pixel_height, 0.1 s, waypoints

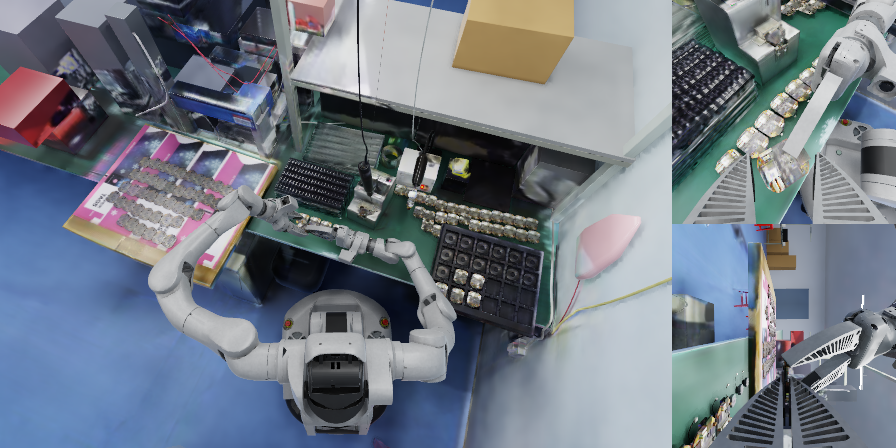R -112 1290 644, -95 0 30, 0 -100 0, 5. L -140 1279 651, 51 85 14, 29 -1 -96, 71. Camera 1406, 0 89 46, 100 1 0

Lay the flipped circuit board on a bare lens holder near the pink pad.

R309229116500500500495 L302226126501500500488
